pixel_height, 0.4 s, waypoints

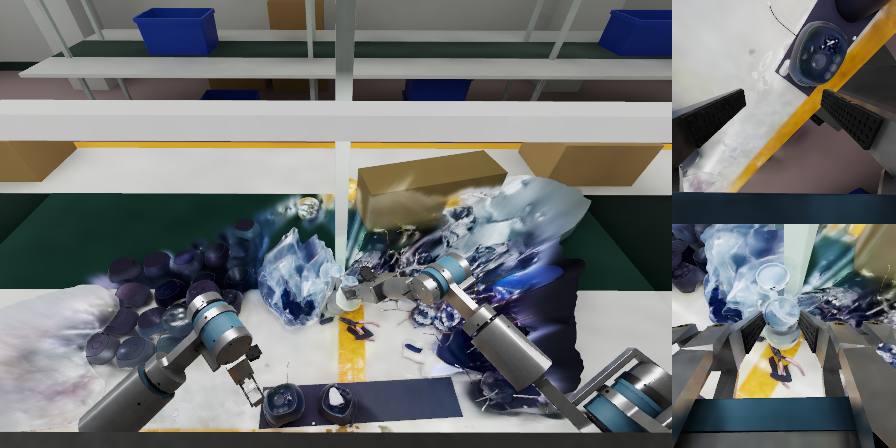R 48 776 531, -33 77 55, 85 0 52, 45. L -206 821 275, 1 100 0, 61 0 -79, 92. Base. Camera 933, 0 70 71, 100 0 0

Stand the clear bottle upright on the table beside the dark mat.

R355286166500501500490 L243384120500494500502 B500500500
